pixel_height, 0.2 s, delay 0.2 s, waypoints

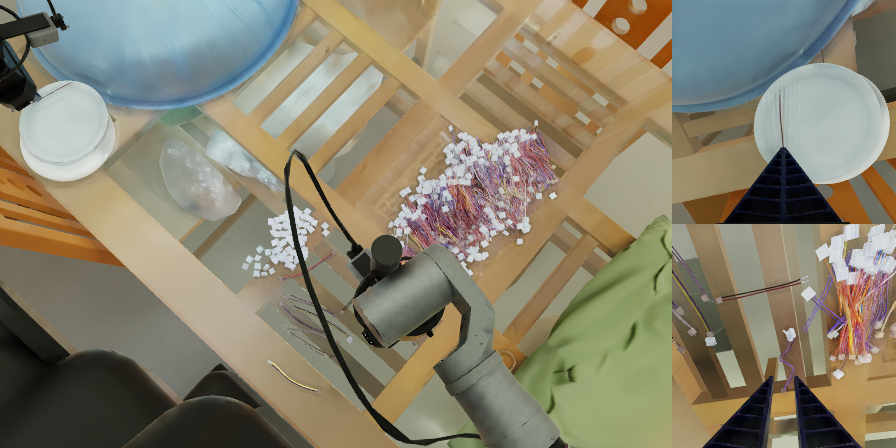R 103 957 65, 0 100 0, 79 0 61, 23. L -493 911 429, 11 99 8, 57 0 -82, 1. Camera 996, 0 97 23, 100 0 0

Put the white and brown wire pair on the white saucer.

R399321035500500500499 L041099079500500500499
